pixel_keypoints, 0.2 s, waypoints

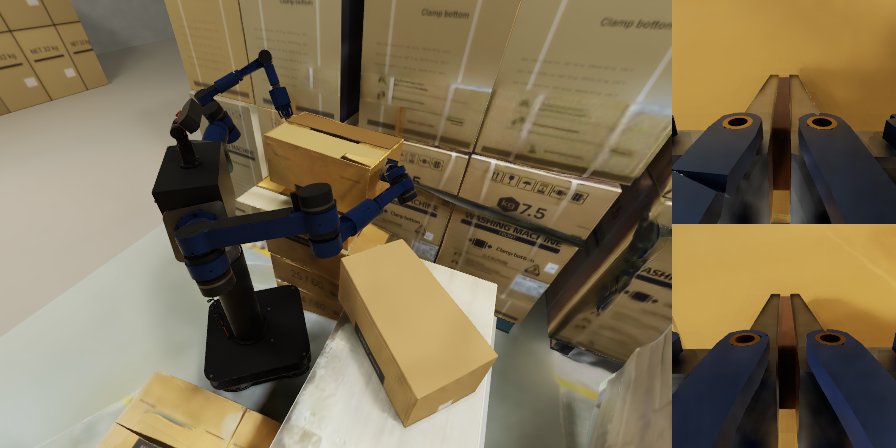R 196 -221 1244, 5 -20 98, -28 94 21, 0. L -231 -502 1555, 32 90 30, 59 -44 68, 0. Camera 1150, 0 -75 -66

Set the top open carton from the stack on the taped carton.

R552423492550417493548425493 L448318497458353496455355496
